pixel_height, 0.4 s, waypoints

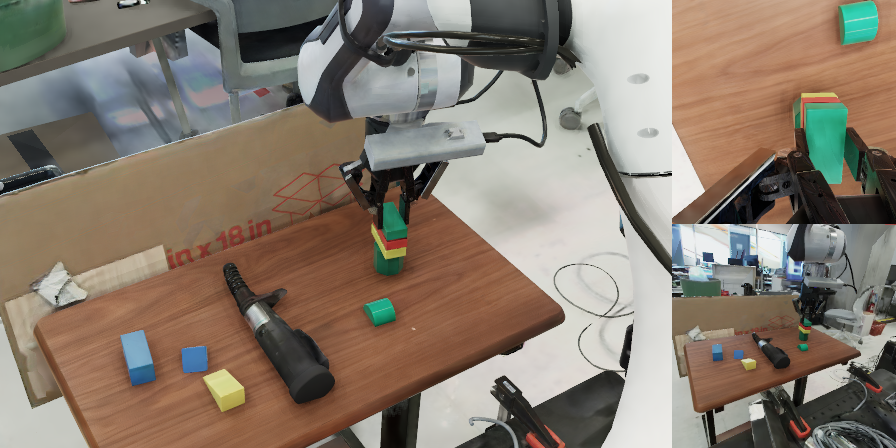R 72 749 958, 0 100 -1, -96 0 -27, 27. Camera 839, 0 62 78, 100 0 0

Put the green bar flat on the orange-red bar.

R390218087500500500528
